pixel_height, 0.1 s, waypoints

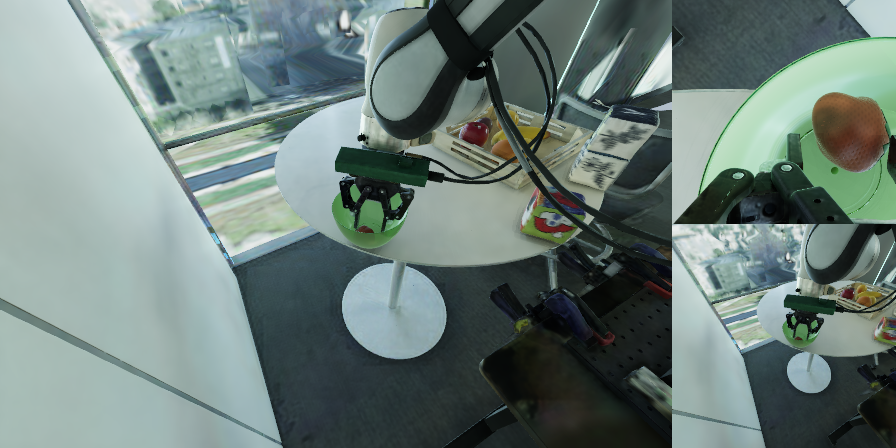R 38 399 380, -15 97 -20, -95 -8 30, 51. Camera 448, -6 71 70, 100 8 0

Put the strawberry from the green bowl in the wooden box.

R366231033500501505499
